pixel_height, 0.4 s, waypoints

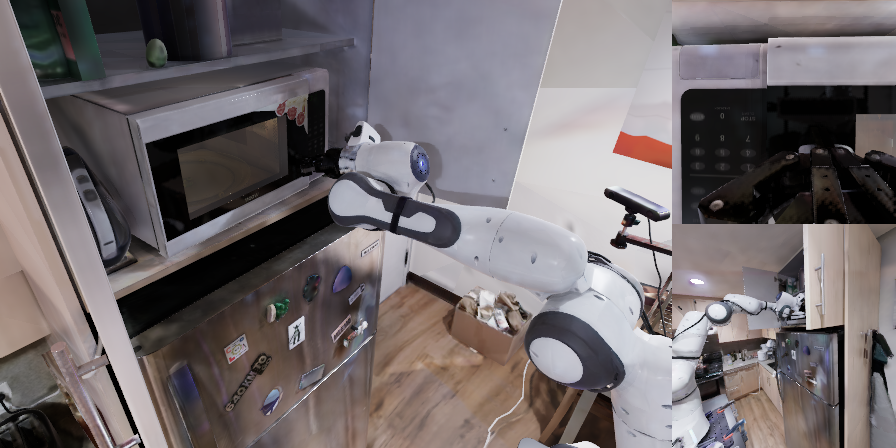R -85 411 951, -71 28 65, -68 -1 -73, 0. Camera 512, 0 52 85, 100 0 0

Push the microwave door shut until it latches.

R297162100501500499500
